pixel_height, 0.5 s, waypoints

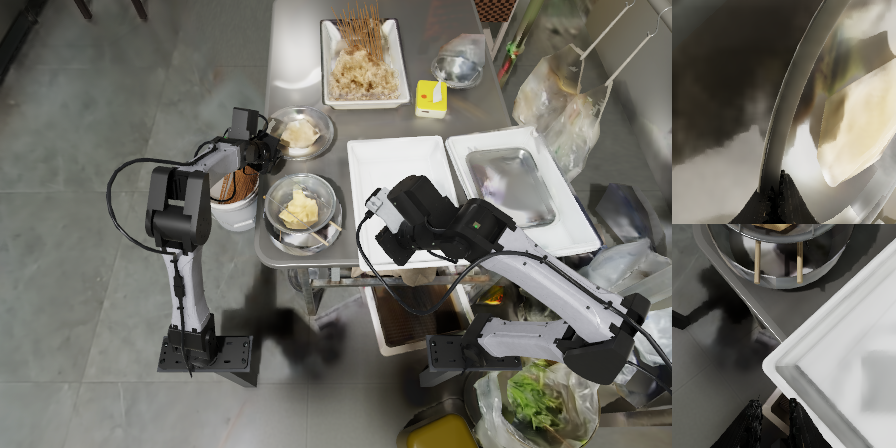R 94 715 347, -42 84 35, 64 -1 77, 15. L -159 891 693, 37 75 54, 42 -66 62, 3. Camera 952, 0 88 47, 100 0 0

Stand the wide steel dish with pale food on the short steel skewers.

R383237237500500500501 L272121199501500500497
